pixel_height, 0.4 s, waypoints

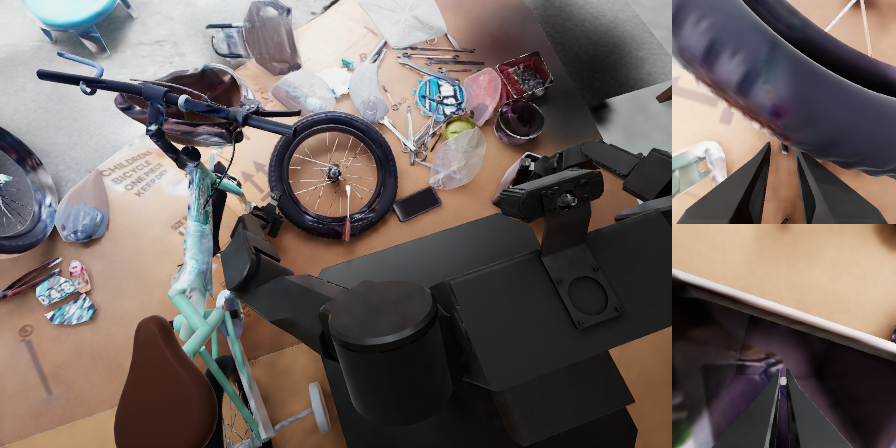R 624 992 457, -18 98 4, 24 0 97, 6. L -200 1057 368, 20 86 48, 88 6 -48, 29. Camera 1075, 0 95 31, 100 0 0

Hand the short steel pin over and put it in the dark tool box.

R524185070501500502494 L276218014500500500501
